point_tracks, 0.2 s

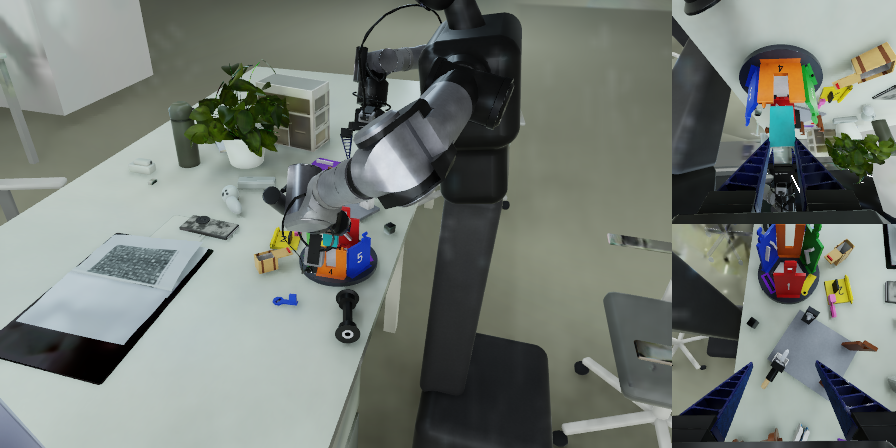R 85 -190 1511, -11 99 6, -98 -12 17, 92. L -14 8 1230, 16 24 96, -97 -15 20, 36. Camera 834, 0 -84 -54
0: (369.0, 119.7, 1.504)
1: (383.2, 162.0, 1.502)
2: (345.9, 158.4, 1.521)
10: (320.8, 214.8, 1.115)
11: (319.3, 225.8, 1.236)
12: (341.4, 229.2, 1.224)

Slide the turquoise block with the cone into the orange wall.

0: (369.0, 119.7, 1.504)
1: (383.3, 162.0, 1.502)
2: (345.9, 158.3, 1.520)
10: (320.8, 215.0, 1.115)
11: (322.2, 226.3, 1.234)
12: (338.4, 228.9, 1.226)
